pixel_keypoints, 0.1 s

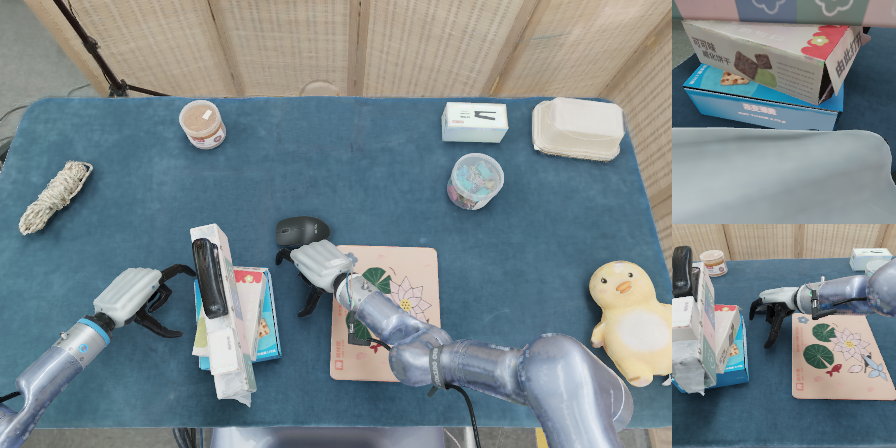R -83 121 821, -74 54 40, -42 -83 36, 98, tips -34 69 137, -41 152 145, -43 71 94, -50 77 71, -59 81 52. L -282 148 801, 66 34 67, 9 -92 38, 99, tips -12 67 141, -5 153 151, 13 75 101, 26 80 83, 41 83 71. Camera 836, -1 -36 -93

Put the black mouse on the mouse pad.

R516530469481624476457536480t500501500i500499500 L258593444334568460316671455t500501500i500499500
